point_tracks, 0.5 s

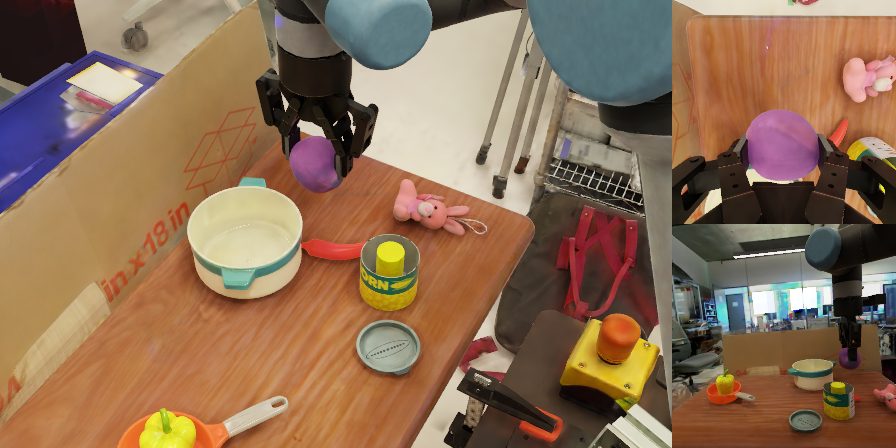R -21 -75 961, 0 70 71, 87 35 -35, 54. Camera 730, 0 -70 -72
0: (315.4, 66.7, 0.876)
1: (289.3, 145.8, 0.974)
2: (346.0, 167.3, 0.948)

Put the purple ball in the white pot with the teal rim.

0: (315.1, 56.0, 0.867)
1: (303.8, 142.1, 0.959)
2: (329.8, 152.1, 0.947)
